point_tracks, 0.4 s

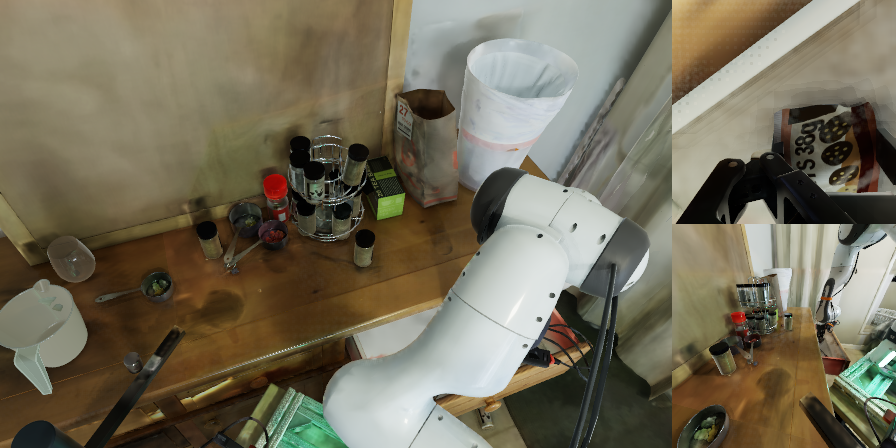R 409 337 1183, 0 71 71, -97 -17 17, 66. Camera 898, 2 -63 -78
0: (508.4, 330.6, 1.097)
1: (513.6, 359.9, 1.175)
2: (478.9, 352.4, 1.190)

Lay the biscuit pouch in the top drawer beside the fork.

0: (508.5, 330.5, 1.096)
1: (517.0, 360.5, 1.172)
2: (475.7, 351.7, 1.190)
